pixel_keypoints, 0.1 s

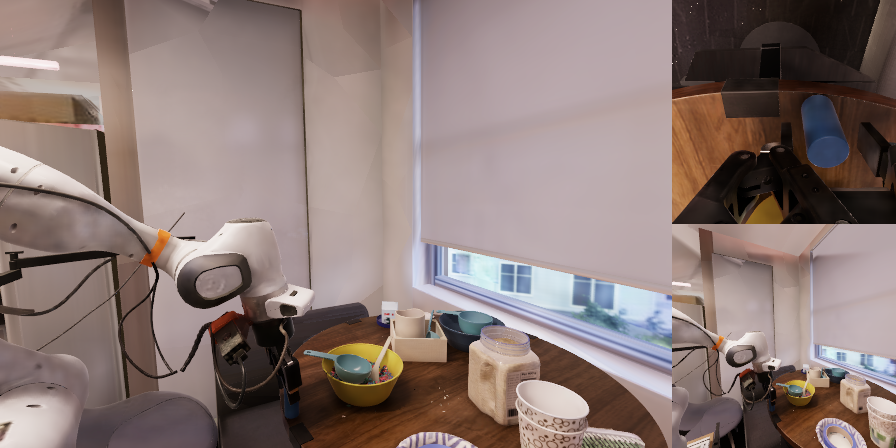R -93 324 641, 18 96 19, -48 -8 87, 52. Camera 437, -2 -100 -10

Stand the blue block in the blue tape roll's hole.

R441667502463764499449733507
